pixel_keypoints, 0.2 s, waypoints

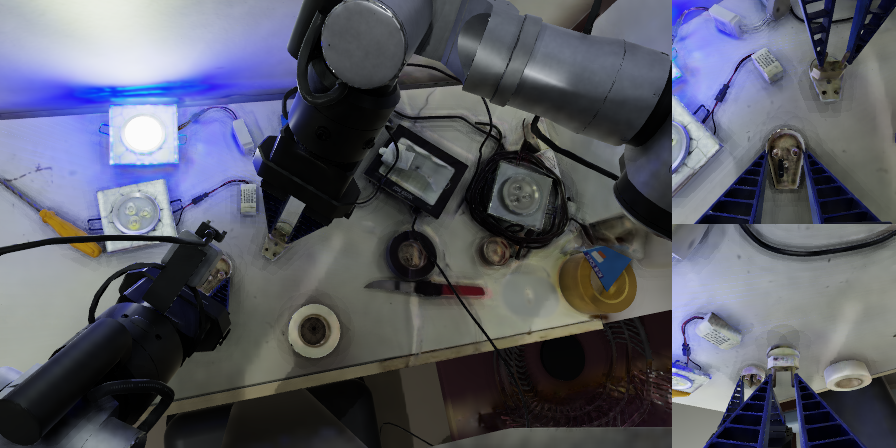R -66 9 582, -36 57 74, 86 51 3, 23. L -154 61 593, 22 -37 90, 84 55 2, 36. Camera 623, 17 -23 -96

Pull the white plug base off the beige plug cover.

R482415509443504508457517507 L325653500384579499371567501
